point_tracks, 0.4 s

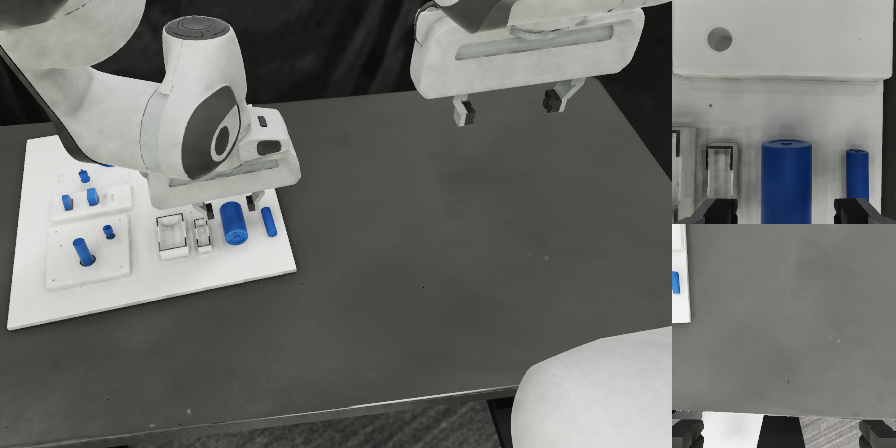R 170 -115 609, 2 65 76, 98 -16 11, 78. L -149 -24 879, 0 66 75, 96 -20 18, 49. Camera 700, 0 -66 -75
0: (537.7, -8.4, 0.518)
1: (461.9, 113.5, 0.603)
2: (557.5, 99.8, 0.614)
10: (218.5, 142.4, 0.789)
11: (254.3, 202.3, 0.885)
12: (205.8, 211.9, 0.872)

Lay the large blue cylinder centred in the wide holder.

10: (218.5, 142.4, 0.791)
11: (254.5, 202.1, 0.887)
12: (205.6, 211.8, 0.874)
